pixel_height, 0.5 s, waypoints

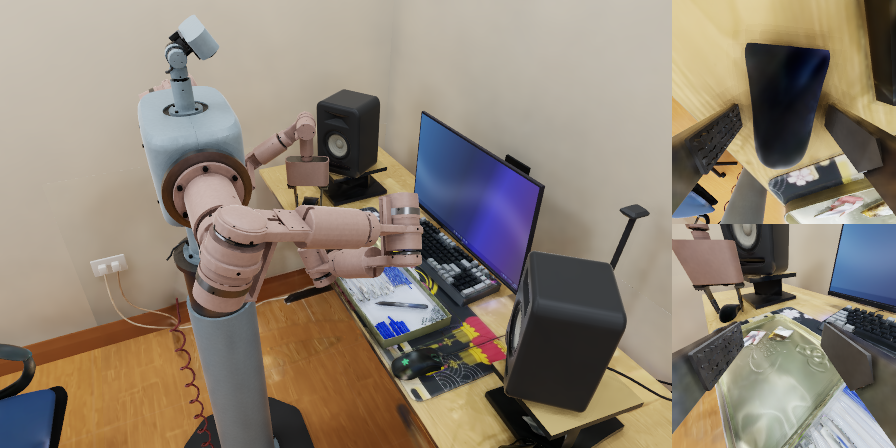R 40 841 1179, 21 26 94, 98 1 -22, 75. L -99 934 1498, 1 100 0, 100 -1 -5, 82. Camera 953, 0 56 83, 100 0 0

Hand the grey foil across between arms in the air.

R349234112500500500501 L309195057500500500500
